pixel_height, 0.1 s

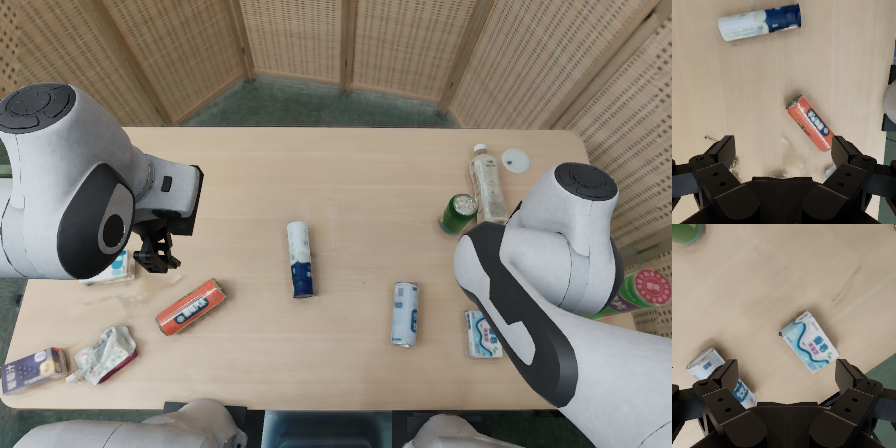R 297 734 164, 2 99 -16, 79 -11 -60, 85. L -258 611 219, 2 100 -1, -5 -1 -100, 85. Camera 905, 0 93 37, 100 0 0

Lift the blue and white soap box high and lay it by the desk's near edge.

R496301128494467506500
